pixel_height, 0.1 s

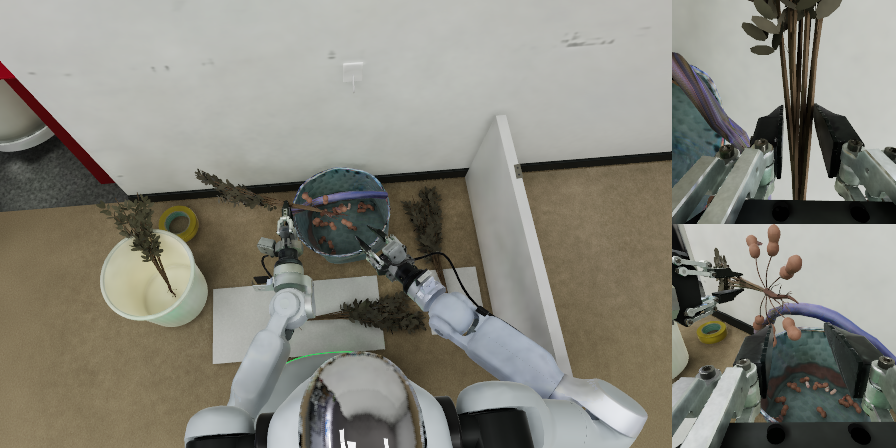R 51 1203 448, -62 24 75, 77 1 64, 37. L -151 1246 541, -7 21 97, -13 -97 20, 22. Camera 1636, -2 93 37, 100 2 0

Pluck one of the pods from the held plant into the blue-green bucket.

R357224451500500500499 L287207391500500500478
